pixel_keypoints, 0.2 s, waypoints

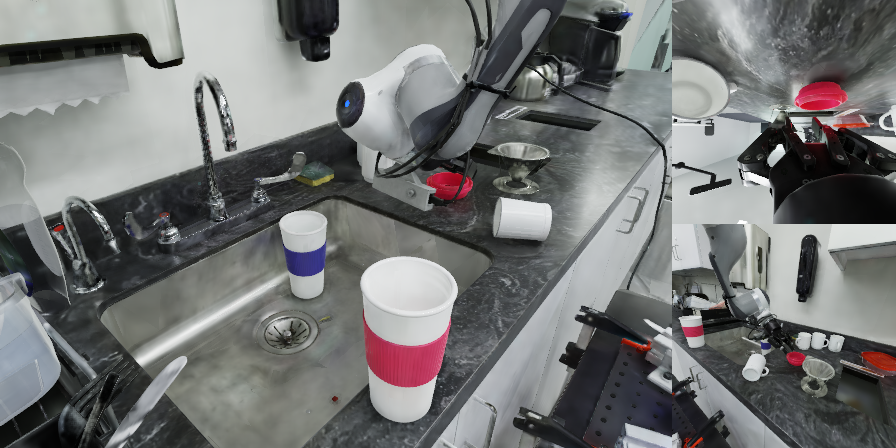R 255 -111 881, 69 19 70, -61 -37 70, 40. Camera 410, -2 -87 -49

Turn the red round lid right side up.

R594393501639427498613414503
